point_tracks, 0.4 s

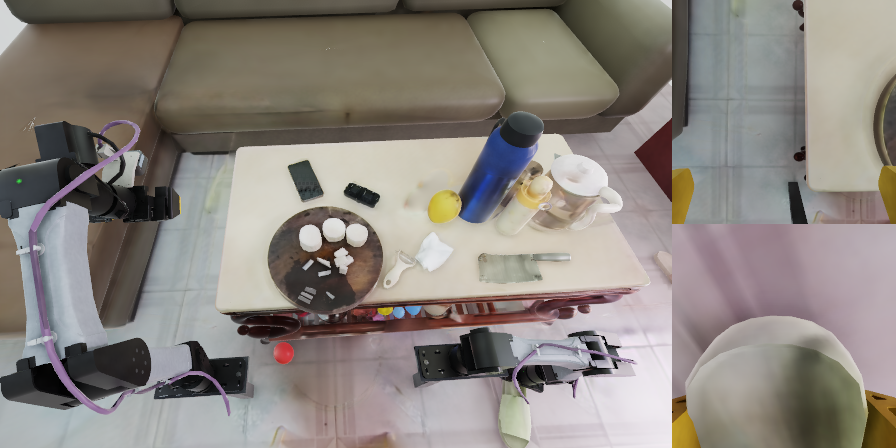R 638 551 1137, 0 52 85, 94 28 -17, 68. L -380 -33 641, -2 5 100, 100 -6 2, 93. Camera 1290, 0 -53 -85
0: (532.7, 374.4, 1.035)
1: (502.3, 374.0, 1.144)
2: (528.1, 383.0, 1.129)
10: (104.8, 199.9, 0.522)
11: (175.2, 206.0, 0.643)
12: (118.4, 209.2, 0.640)

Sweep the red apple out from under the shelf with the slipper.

0: (539.1, 366.9, 1.046)
1: (514.8, 367.2, 1.156)
2: (527.2, 376.6, 1.140)
10: (104.7, 199.9, 0.521)
11: (175.1, 206.0, 0.643)
12: (118.3, 209.2, 0.640)
